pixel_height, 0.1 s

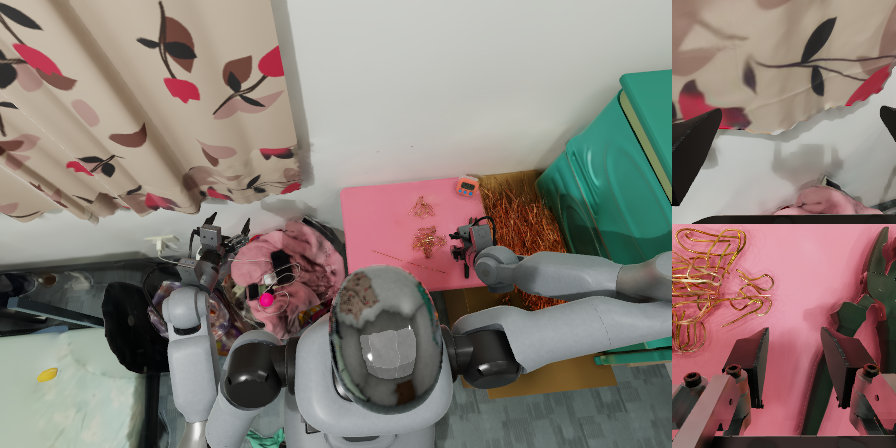R 361 1122 389, 0 88 48, 98 -10 18, 36. L -305 965 427, 20 29 94, 98 -4 -20, 98. Camera 1177, -2 92 38, 100 2 0

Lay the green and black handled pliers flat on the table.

R464251051509525505501
